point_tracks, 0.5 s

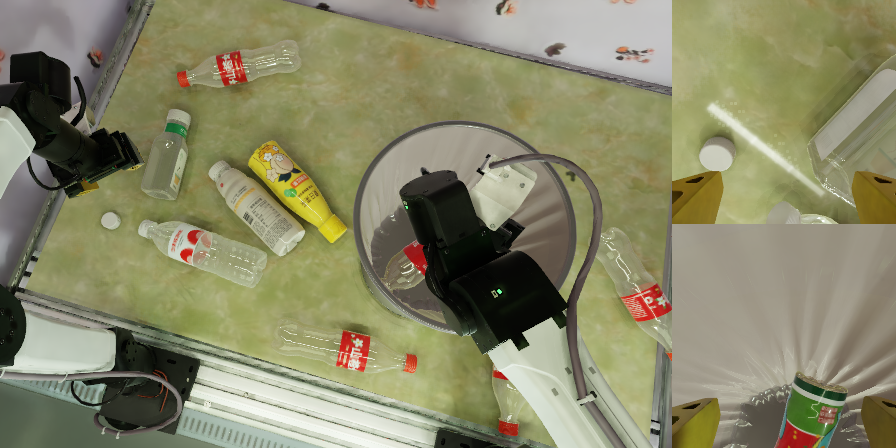R 181 -28 585, 34 -44 83, 85 53 -7, 72. L -376 -84 724, -1 18 98, 87 -48 9, 65. Camera 773, 1 -25 -97
0: (460.7, 246.3, 0.485)
1: (440.1, 186.0, 0.588)
2: (499.1, 221.4, 0.582)
10: (69.7, 148.9, 0.606)
11: (135.7, 162.4, 0.728)
12: (89.3, 185.9, 0.720)

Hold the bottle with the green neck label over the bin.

0: (475.8, 237.2, 0.421)
1: (408.4, 164.4, 0.505)
2: (481.4, 176.8, 0.522)
10: (103.6, 95.6, 0.613)
11: (166.5, 129.9, 0.730)
12: (116.3, 134.8, 0.729)
